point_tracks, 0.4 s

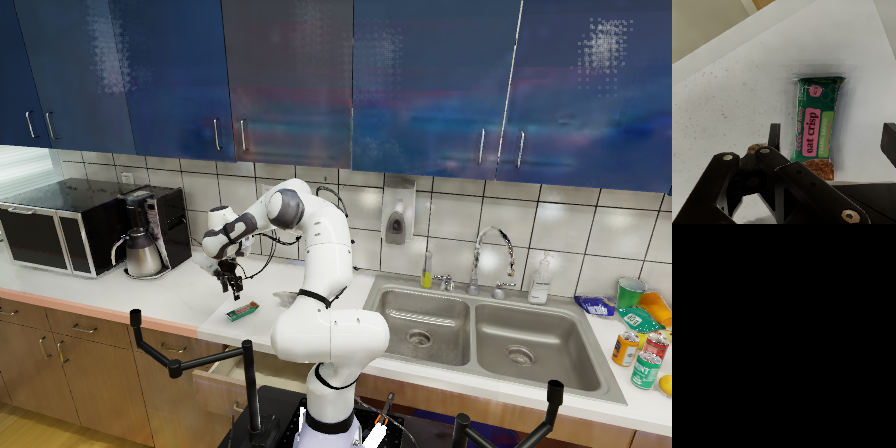R -390 264 1517, 2 92 39, -71 -26 66, 74. Camera 1102, 0 -93 -37
0: (227.3, 266.4, 1.471)
1: (238.4, 299.6, 1.486)
2: (224.7, 290.2, 1.548)

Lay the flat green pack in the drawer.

0: (228.5, 265.3, 1.477)
1: (238.3, 298.8, 1.490)
2: (225.5, 288.9, 1.554)
